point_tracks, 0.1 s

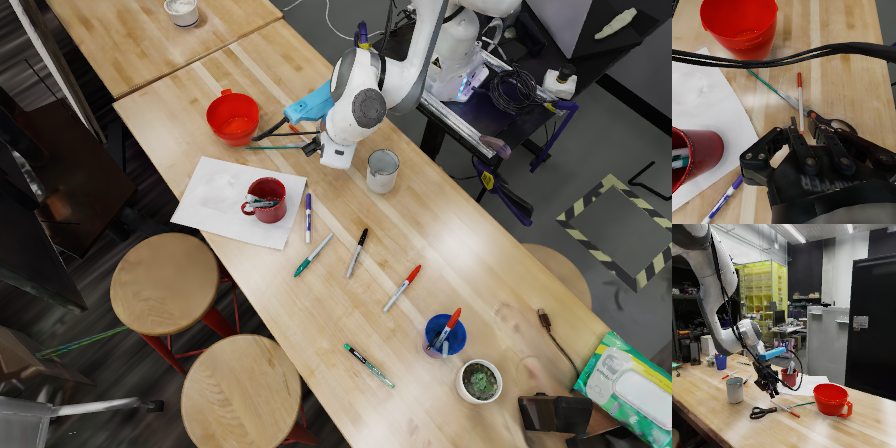R -50 -203 1122, -32 4 95, 77 -57 29, 27. Camera 962, 0 -46 -89
0: (331.3, 133.4, 1.008)
1: (309.3, 149.5, 1.115)
2: (323.7, 139.9, 1.129)

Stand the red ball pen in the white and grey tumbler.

0: (331.6, 132.8, 1.025)
1: (310.5, 148.8, 1.132)
2: (324.6, 139.5, 1.145)
